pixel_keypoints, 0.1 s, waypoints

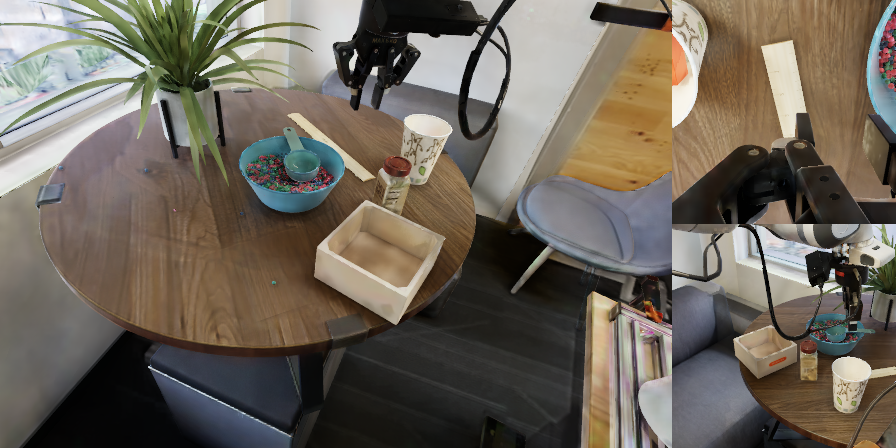R 49 -202 599, -16 67 73, -93 15 -34, 34. Camera 399, 10 -74 -66

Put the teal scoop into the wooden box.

R514208478515319491485322492
